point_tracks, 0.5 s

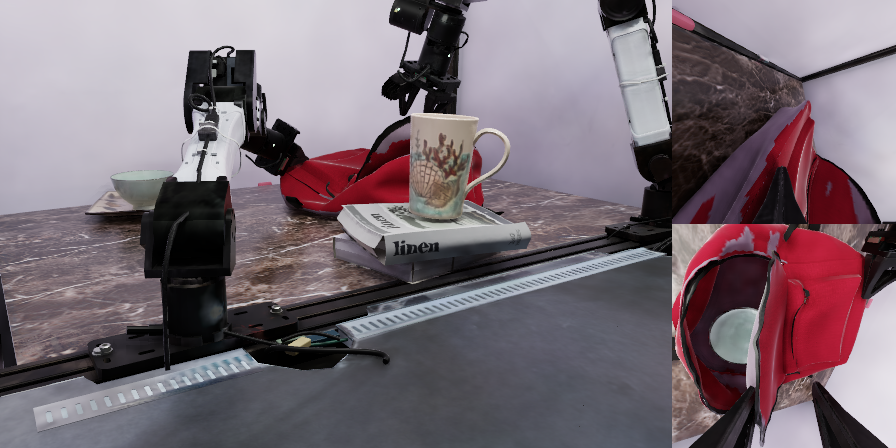R 152 -206 1137, -25 83 50, -66 -52 54, 55. L -70 -141 1266, 58 16 80, 48 -86 -18, 0. Camera 269, -1 -97 -25
0: (436.8, 54.2, 1.077)
1: (430.5, 124.0, 1.116)
2: (401.7, 107.4, 1.157)
10: (264.5, 142.1, 1.170)
11: (305.0, 153.3, 1.264)
12: (300.5, 161.6, 1.268)

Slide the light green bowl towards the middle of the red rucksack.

0: (414.3, 40.8, 1.105)
1: (399.9, 107.2, 1.156)
2: (375.1, 85.6, 1.191)
10: (264.7, 142.0, 1.170)
11: (304.6, 154.2, 1.265)
12: (300.1, 162.5, 1.268)
